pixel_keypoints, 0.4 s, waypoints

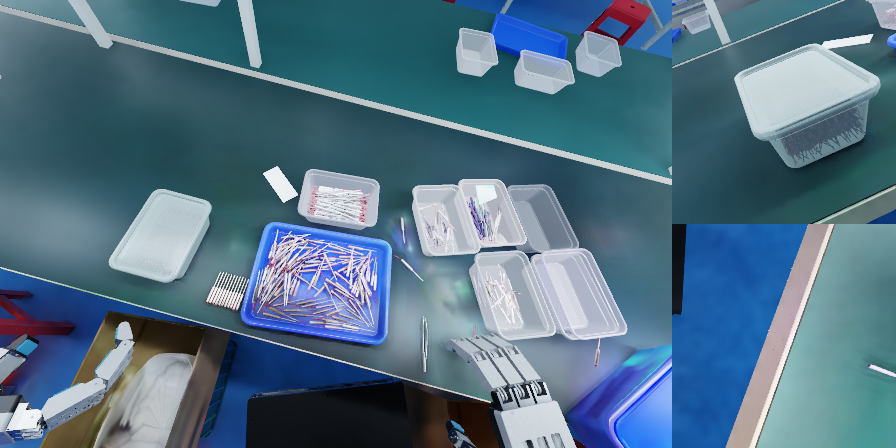R 252 353 531, -17 35 92, -43 82 -39, 114, tips -102 -43 147, -147 -178 140, -117 -195 137, -89 -212 135. L -462 196 441, -10 -70 71, 99 -3 11, 107, tips -104 45 145, -136 173 142, -106 187 141, -75 199 139. Camera 631, 10 -42 -90

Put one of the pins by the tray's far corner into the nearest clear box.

R667794533632713527615822527t500500500i500500500m500500500r500501500 L165812500266672501178681500t500501500i500500500m500500500r500500500
